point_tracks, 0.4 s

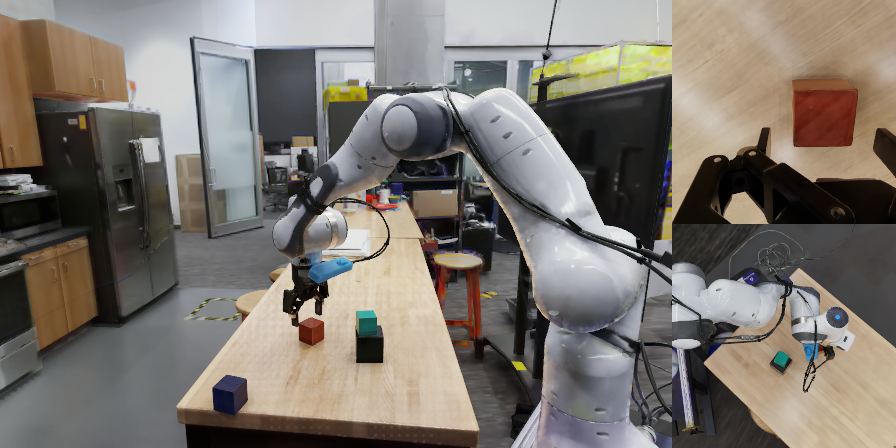R -77 260 1103, 2 98 20, -64 17 -75, 88. Camera 529, 0 -98 -20
0: (306.1, 278.2, 1.079)
1: (321.0, 314.0, 1.143)
2: (293.1, 327.7, 1.063)

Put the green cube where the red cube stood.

0: (335.1, 247.0, 1.011)
1: (340.6, 285.8, 1.087)
2: (329.9, 301.0, 0.984)
